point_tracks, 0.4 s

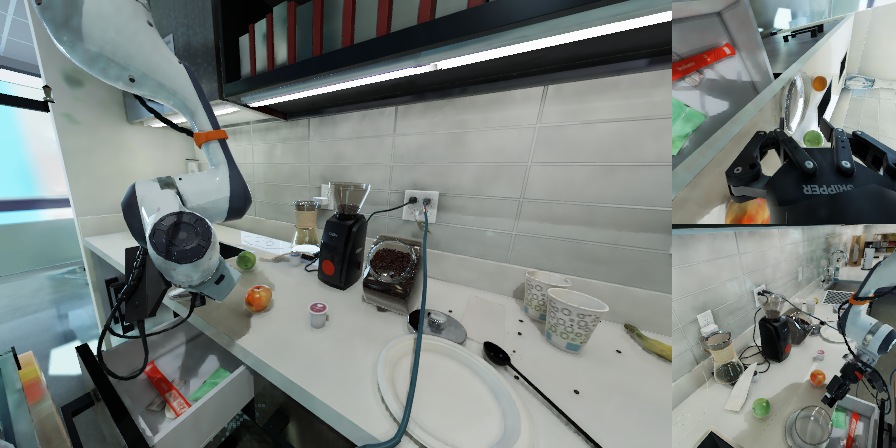R -362 153 556, -46 40 79, -29 -91 30, 60. Camera 355, 4 -98 -21
0: (194.7, 272.6, 0.461)
1: (199.3, 298.2, 0.545)
2: (196.4, 267.7, 0.568)

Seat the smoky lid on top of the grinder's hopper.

0: (191.6, 286.4, 0.448)
1: (196.2, 305.0, 0.538)
2: (193.3, 273.5, 0.554)
